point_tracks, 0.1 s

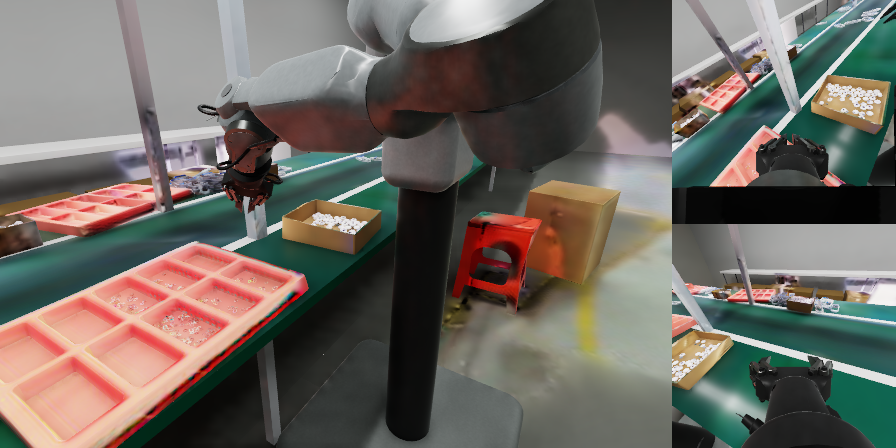R 197 -259 1295, -79 49 36, 21 -34 92, 89. L -194 -30 737, -28 42 86, 96 18 22, 15. Camera 379, -1 -93 -36
0: (416.3, 136.6, 1.252)
1: (387.3, 157.5, 1.245)
2: (389.3, 152.9, 1.346)
10: (248.6, 180.2, 0.633)
11: (253.3, 211.4, 0.741)
12: (236.9, 208.4, 0.733)

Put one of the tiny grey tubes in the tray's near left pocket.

10: (252.6, 176.8, 0.652)
11: (260.2, 210.1, 0.757)
12: (245.1, 205.6, 0.755)
